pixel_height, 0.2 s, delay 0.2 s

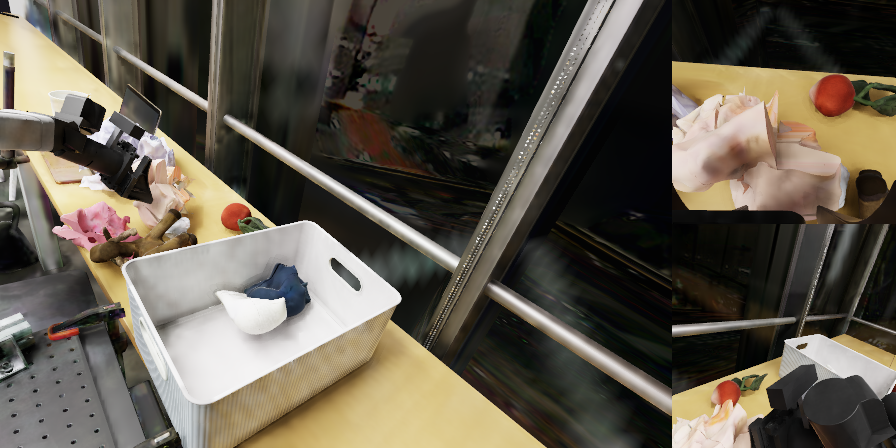R -367 454 760, 54 54 64, 77 -1 -64, 59. Camera 560, 11 49 87, 97 -22 0

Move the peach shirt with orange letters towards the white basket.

R148200084499497501499
